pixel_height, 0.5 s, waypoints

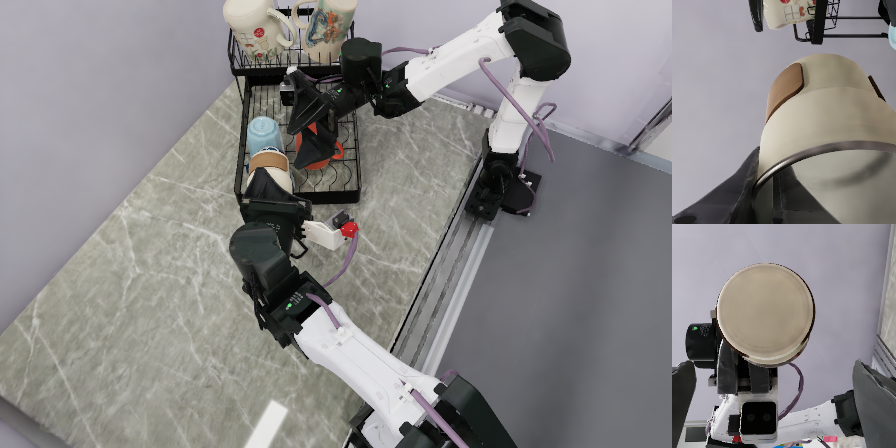R -76 582 505, -79 2 -61, 3 100 0, 86. L -115 543 404, 12 3 99, 1 100 -3, 9. Camera 862, -1 86 51, 100 1 0

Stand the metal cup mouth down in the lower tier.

R260171287499505501501 L266177320500500500491
